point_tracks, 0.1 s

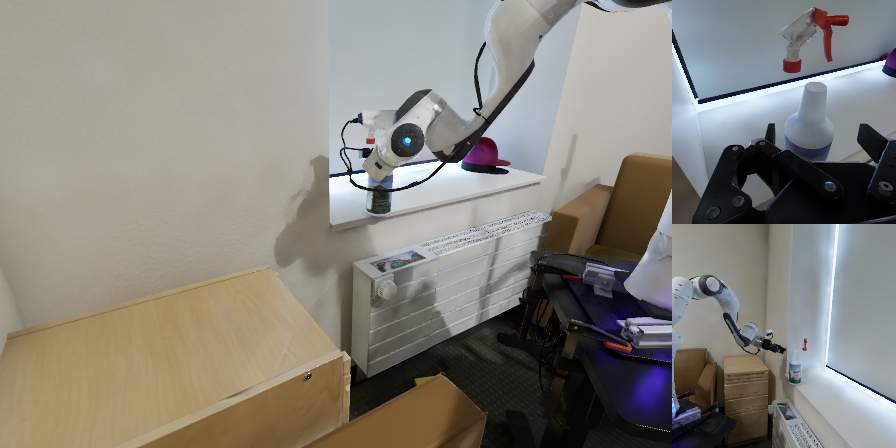R 141 -208 1056, -2 -11 99, 100 -2 1, 88. Camera 486, 0 -92 -39
0: (388.8, 152.0, 0.937)
1: (364.5, 156.0, 1.055)
2: (399.9, 155.5, 1.057)

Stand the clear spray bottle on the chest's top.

0: (391.7, 153.7, 0.940)
1: (366.7, 156.2, 1.057)
2: (402.0, 156.0, 1.060)
